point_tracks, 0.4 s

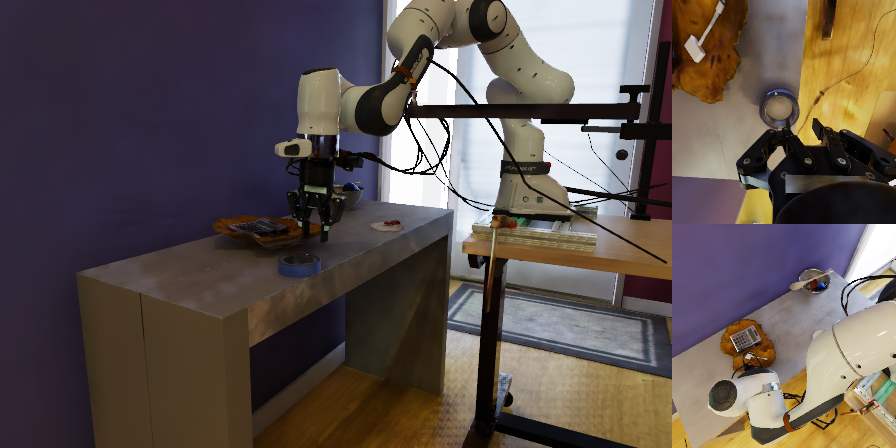R -45 25 1043, -4 98 22, 86 14 -49, 43. Camera 336, 1 -98 -22
0: (316.6, 180.0, 1.017)
1: (302.8, 233.2, 1.058)
2: (327.5, 237.7, 1.028)

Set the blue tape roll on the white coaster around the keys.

0: (315.6, 184.8, 1.016)
1: (303.7, 238.1, 1.059)
2: (328.3, 242.1, 1.026)
